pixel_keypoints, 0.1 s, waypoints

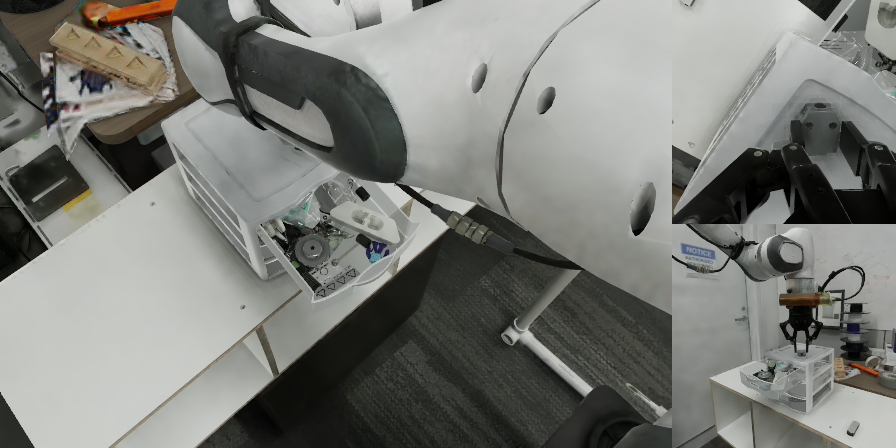R -34 -112 717, 0 46 89, -26 86 -44, 34. Camera 786, 0 -46 -89

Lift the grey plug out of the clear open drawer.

R467257495479328500464395490
